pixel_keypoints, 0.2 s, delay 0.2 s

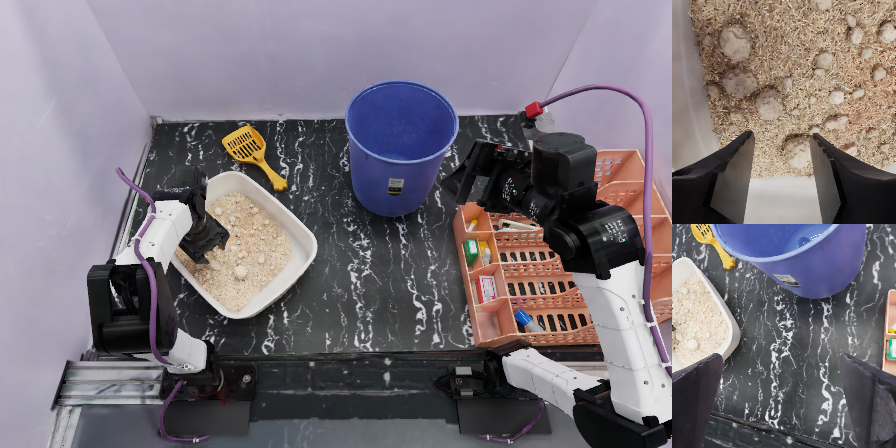R 225 -68 733, -31 -45 84, 92 8 38, 86. L -287 64 1004, -17 32 93, 67 -66 34, 40. Camera 972, -1 -51 -86

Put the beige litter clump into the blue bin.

R679486500 L368522502381535500364559500
